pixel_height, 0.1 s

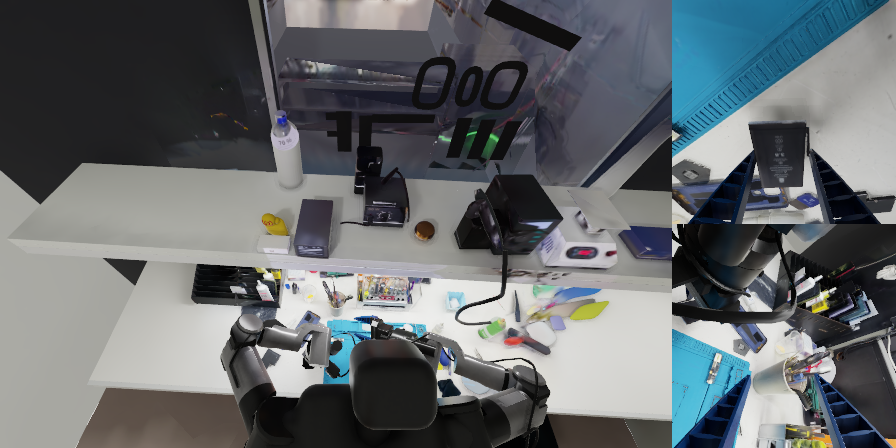R 88 1076 381, -80 42 43, -4 -75 66, 60. L -91 1265 321, -13 99 11, -61 0 -80, 47. Camera 1303, 0 77 64, 100 -1 0

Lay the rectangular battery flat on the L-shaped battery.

R357327226500500500501 L310356037500485499483
